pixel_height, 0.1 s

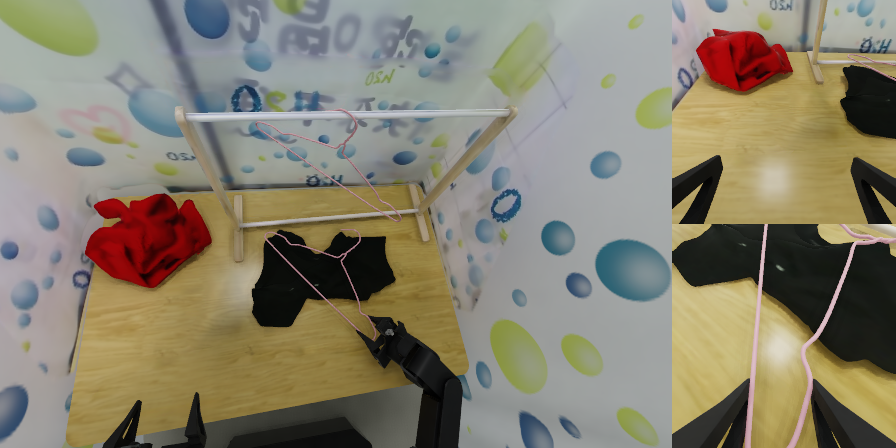R 190 751 50, -58 62 53, 66 -1 75, 45. L -226 660 -98, -9 36 93, 99 -3 11, 100. Base. Camera 794, 13 90 41, 99 -15 0

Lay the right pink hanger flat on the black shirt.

R362328026498499501455 L167404134500500500499 B500500500
